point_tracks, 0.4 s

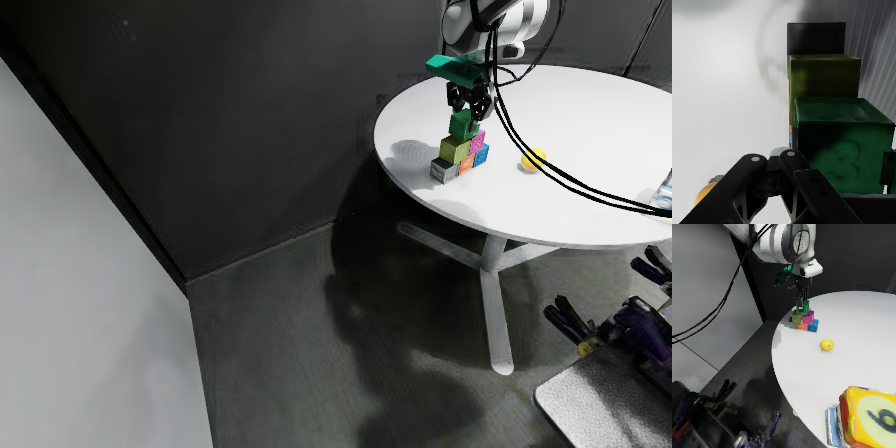R 332 -257 882, 9 70 71, -52 -57 63, 49. Camera 614, -11 -70 -70
0: (473.8, 77.5, 0.797)
1: (475.3, 129.5, 0.860)
2: (455.0, 119.1, 0.903)

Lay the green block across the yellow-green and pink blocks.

0: (473.2, 78.2, 0.798)
1: (469.5, 126.9, 0.873)
2: (461.0, 122.8, 0.891)
